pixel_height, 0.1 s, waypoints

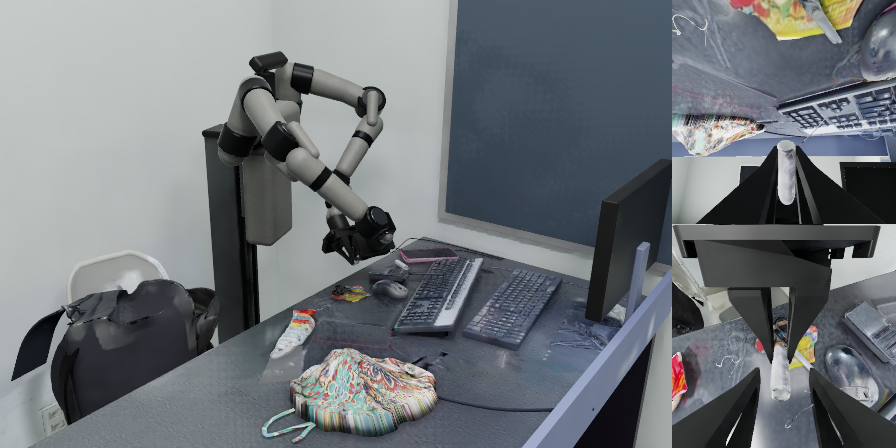R 69 690 1641, -36 71 60, 85 -1 53, 38. L 50 715 1666, 38 71 -59, 84 0 54, 12. Camera 839, 0 34 94, 100 0 0

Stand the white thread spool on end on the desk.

R360256149500500500466 L353260124500500500488
